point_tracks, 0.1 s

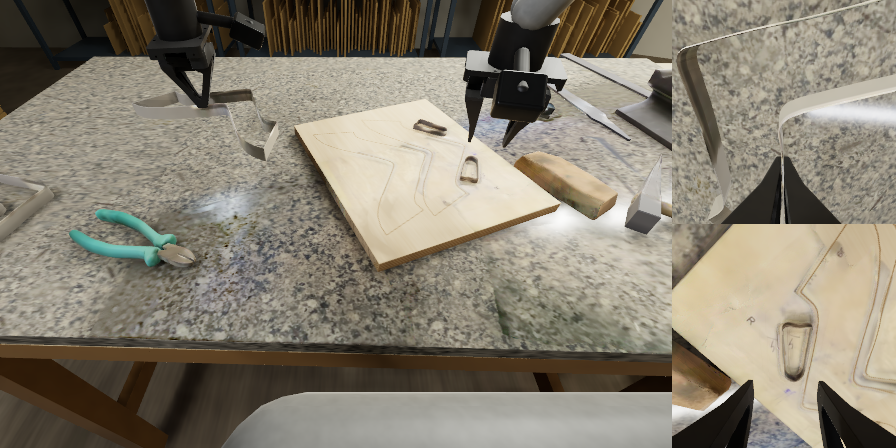R 202 -118 438, 2 70 71, -95 -21 23, 40. L -204 -188 502, 1 69 72, 12 72 -69, 1. Base. Camera 312, -1 -70 -72
0: (524.3, 33.8, 0.352)
1: (513.6, 138.3, 0.431)
2: (465.3, 131.5, 0.445)
10: (172.5, 7.6, 0.415)
11: (200.1, 103.1, 0.495)
12: (202.3, 96.6, 0.509)
base: (0.000, 0.000, 0.000)

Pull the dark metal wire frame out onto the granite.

0: (518.0, 35.7, 0.356)
1: (508.2, 139.0, 0.435)
2: (459.4, 131.5, 0.449)
10: (130.5, 10.6, 0.419)
11: (165.2, 104.8, 0.498)
12: (166.5, 98.9, 0.512)
base: (0.000, 0.000, 0.001)
